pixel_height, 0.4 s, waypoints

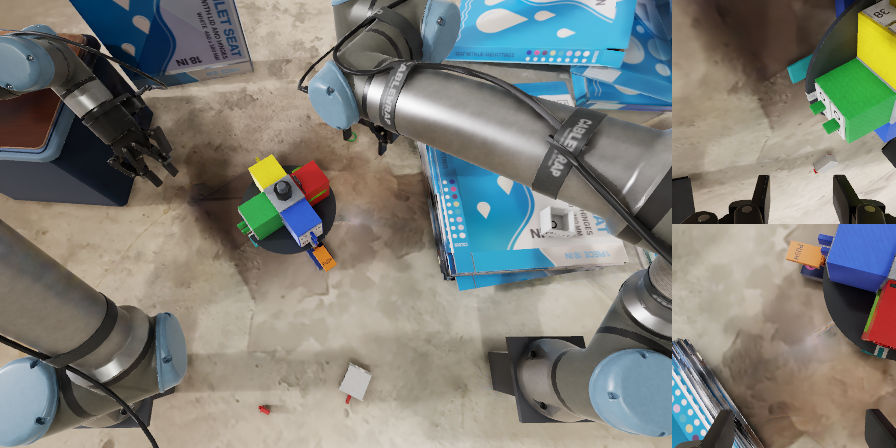R 69 627 398, 10 96 -28, -80 24 55, 85. L -375 683 349, 52 70 -49, 86 -40 33, 45. Camera 945, 1 94 33, 100 -1 0

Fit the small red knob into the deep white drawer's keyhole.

R424140276485488501499 L165177261500500500501
